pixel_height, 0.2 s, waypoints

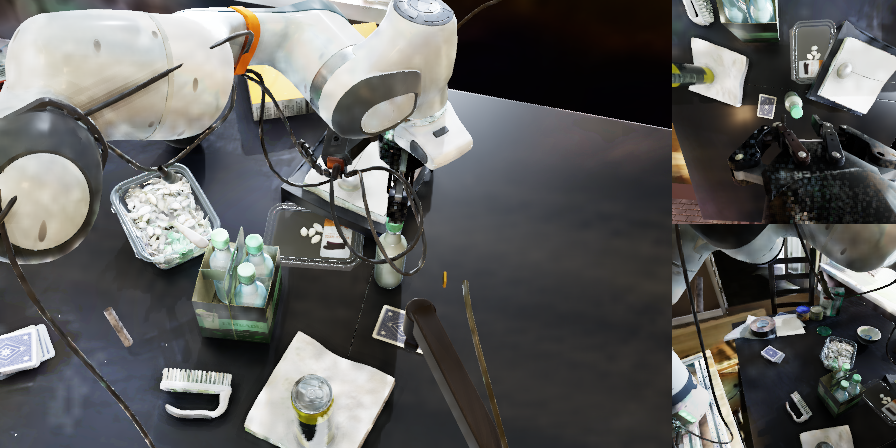R 93 833 653, -1 100 0, 16 0 99, 50. Camera 1037, 0 80 60, 100 0 0

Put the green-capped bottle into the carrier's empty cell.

R397204204500500500501
